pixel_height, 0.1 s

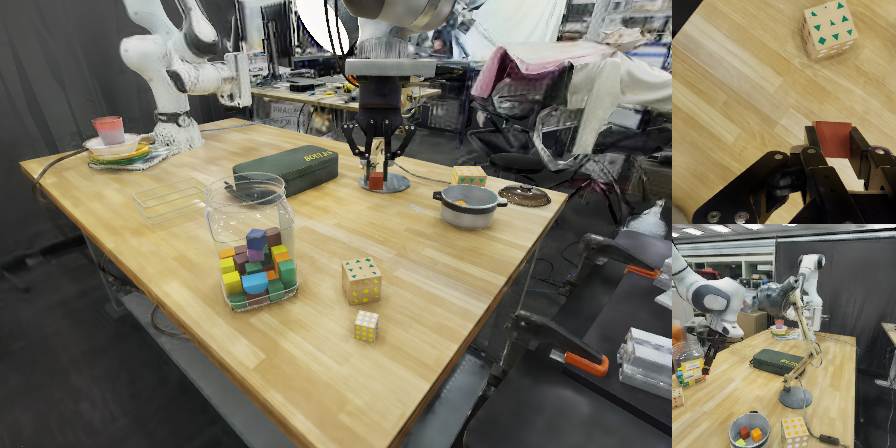R 70 230 596, -5 93 -37, -100 -1 9, 25. Camera 395, -1 49 87, 100 2 0

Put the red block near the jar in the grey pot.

R428149205500447499475
